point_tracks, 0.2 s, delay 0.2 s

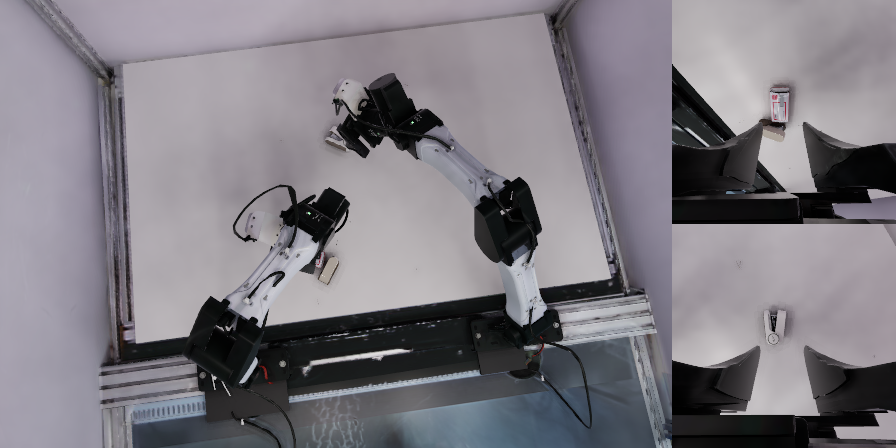R 47 -214 1155, -61 -18 77, 48 -86 19, 67. L -68 54 1088, -32 11 94, 23 -95 19, 58. Camera 1163, 0 -20 -98
0: (392.3, 133.2, 1.063)
1: (347.4, 146.9, 1.147)
2: (365.2, 116.2, 1.164)
10: (320.7, 244.7, 0.975)
11: (309.0, 231.8, 1.095)
12: (300.4, 266.2, 1.080)

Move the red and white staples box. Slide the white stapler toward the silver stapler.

0: (385.3, 132.8, 1.069)
1: (341.0, 147.3, 1.153)
2: (357.5, 116.6, 1.169)
10: (322.6, 247.3, 0.988)
11: (309.8, 235.1, 1.108)
12: (301.4, 269.0, 1.092)
